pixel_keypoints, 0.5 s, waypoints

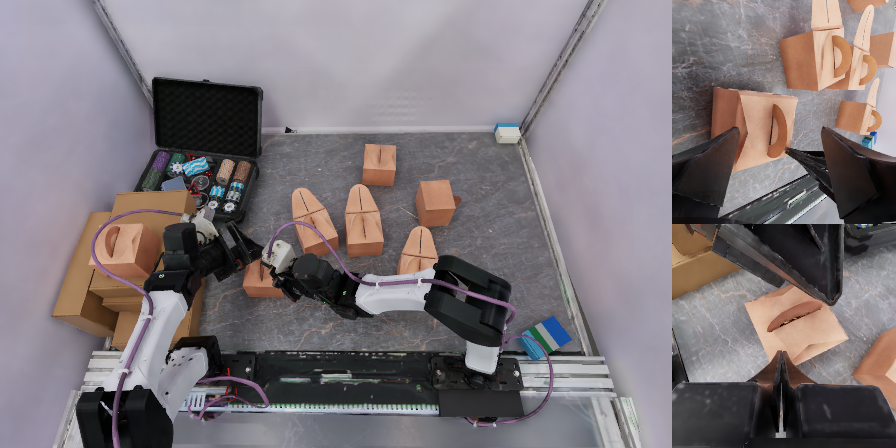R -144 131 910, -80 -15 58, 45 -78 43, 0. L -203 79 909, 47 -26 84, 73 -43 -54, 83. Camera 952, -2 -50 -87

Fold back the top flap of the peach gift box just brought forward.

R478602508438590510442579510 L385578512435537509407563512
